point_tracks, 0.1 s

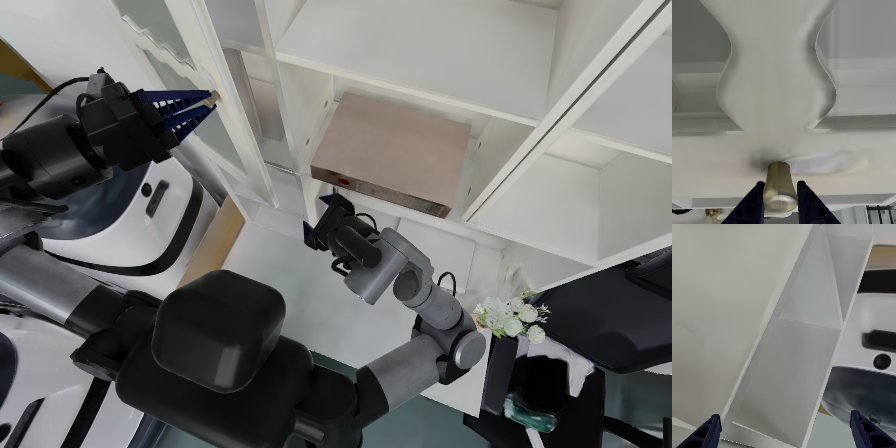R -52 -30 762, -39 -32 86, -55 83 6, 68. L -181 -172 439, 84 -50 22, 0 -39 -92, 19. Camera 1159, 0 -40 -92
0: (333.5, 228.2, 0.658)
1: (324.3, 196.4, 0.759)
2: (304.4, 226.6, 0.764)
10: (121.3, 138.4, 0.413)
11: (200.6, 89.3, 0.421)
12: (211.2, 110.5, 0.457)

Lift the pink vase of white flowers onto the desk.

0: (353.6, 242.4, 0.684)
1: (341.9, 209.2, 0.784)
2: (326.6, 240.4, 0.796)
10: (151.2, 121.9, 0.425)
11: (227.8, 77.2, 0.445)
12: (232.1, 88.5, 0.463)
